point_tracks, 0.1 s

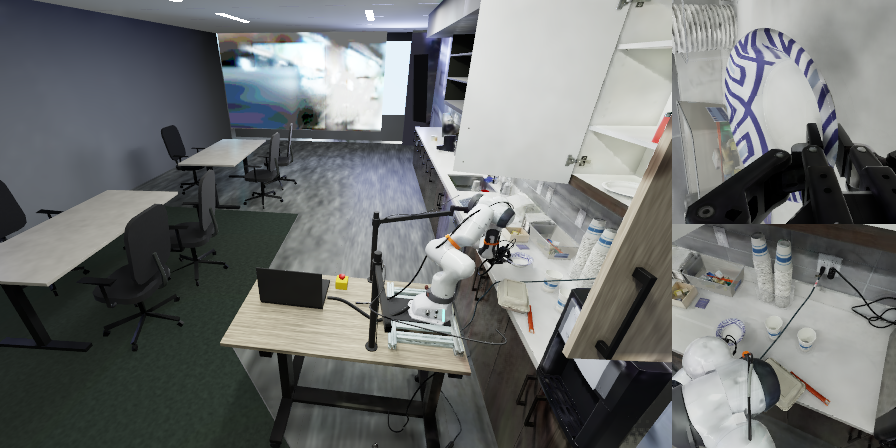R 1105 235 1995, 86 46 22, -51 76 40, 14. Camera 1191, 0 -89 -46
0: (495.7, 252.7, 1.969)
1: (511.7, 259.0, 1.989)
2: (507.9, 262.8, 2.002)

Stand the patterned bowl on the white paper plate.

0: (495.2, 251.4, 1.954)
1: (511.5, 258.0, 1.973)
2: (507.6, 261.9, 1.986)
